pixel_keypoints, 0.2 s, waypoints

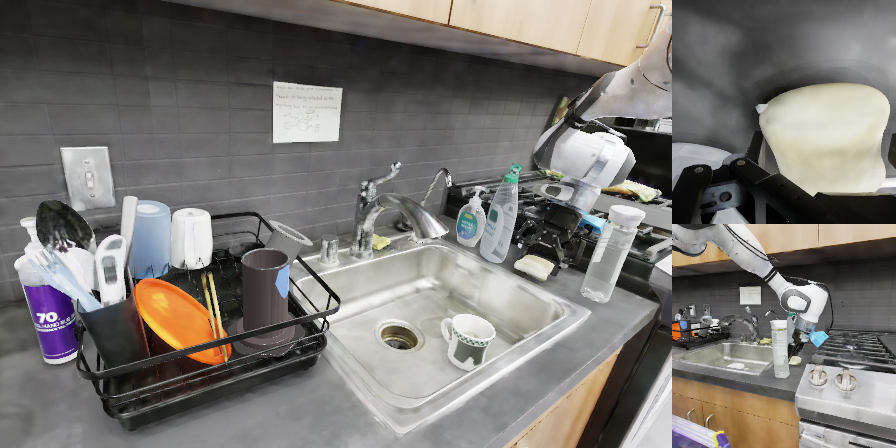R 496 109 905, -40 90 16, 49 36 -80, 89. Camera 408, 8 -93 -37

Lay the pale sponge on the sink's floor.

R721499498677549502719581496
